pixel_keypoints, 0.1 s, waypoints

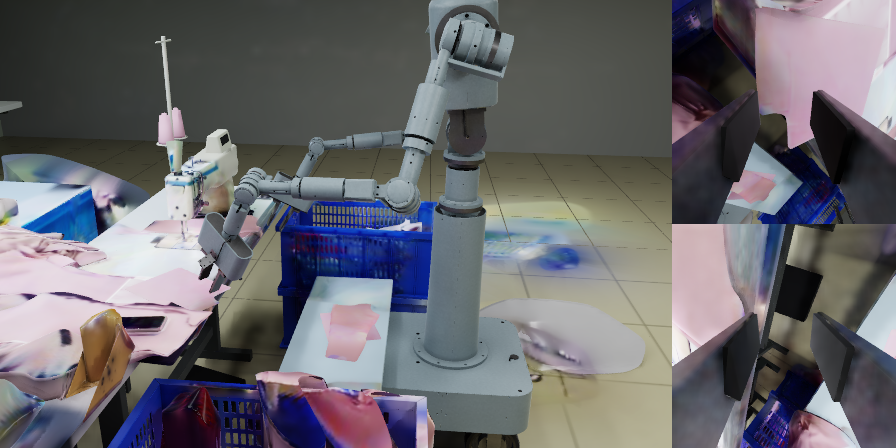R -212 1 2218, -48 84 25, 87 40 30, 41. L -323 147 1617, -39 70 61, -65 -67 36, 40. Base. Head 0 47. Camera 1088, 0 -94 -34

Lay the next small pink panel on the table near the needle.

R443442490420480493433490489 L388539500367571501383600499 B500500500
